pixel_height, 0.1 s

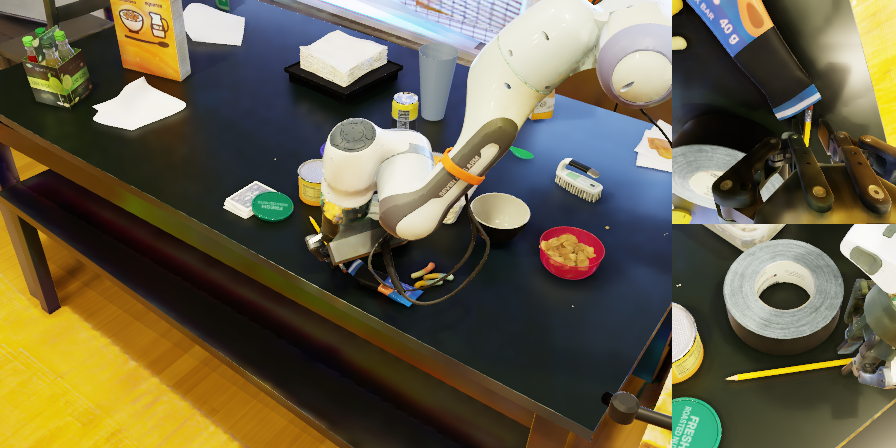R 10 923 1067, -5 96 27, -93 6 -38, 26. Camera 940, 0 62 79, 100 0 0

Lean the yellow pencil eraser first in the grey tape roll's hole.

R338261012500500501501
